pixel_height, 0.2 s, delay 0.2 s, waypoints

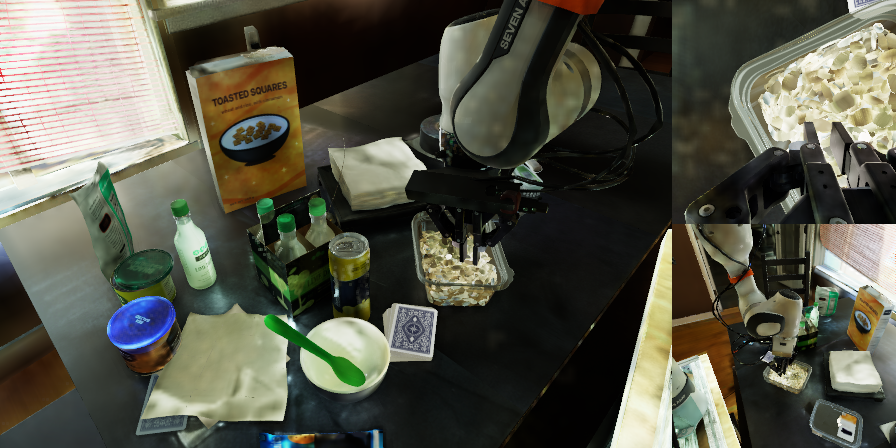R 185 466 521, 9 99 -8, -87 12 49, 16. Camera 533, -3 60 80, 100 5 0

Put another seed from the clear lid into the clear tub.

R471250076500500500511
